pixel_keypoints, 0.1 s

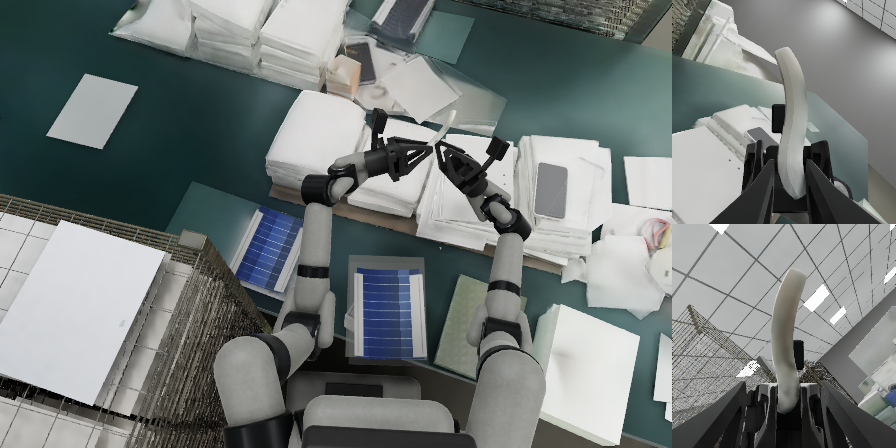R 230 -159 1020, -66 -57 -49, -20 -49 85, 46. L 190 -160 1015, 96 -27 4, 17 49 -86, 20. Camera 1212, 0 -39 -92

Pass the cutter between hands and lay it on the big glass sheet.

R639442501616399500603382506 L532408497588388505585383489
